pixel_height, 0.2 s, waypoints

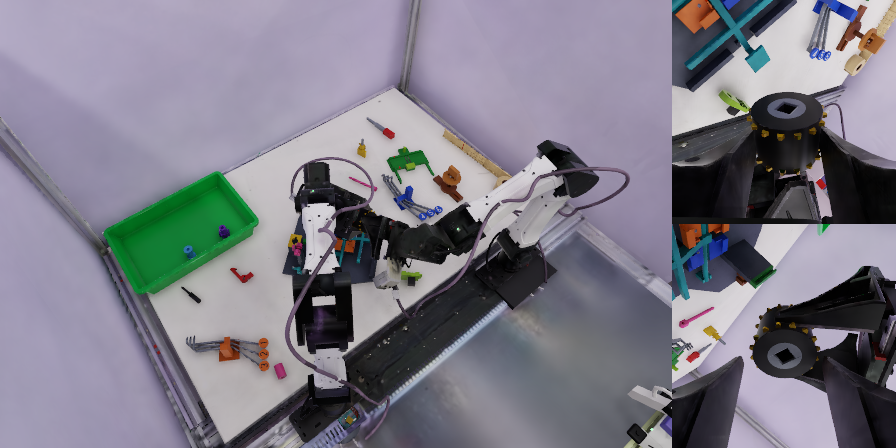R 87 861 571, -75 48 46, -62 -74 -24, 70. L 58 867 593, 41 79 46, 39 -61 69, 56. Camera 1055, 0 83 55, 100 0 0

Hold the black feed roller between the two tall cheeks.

R387225214499503501499 L362218191502501500460
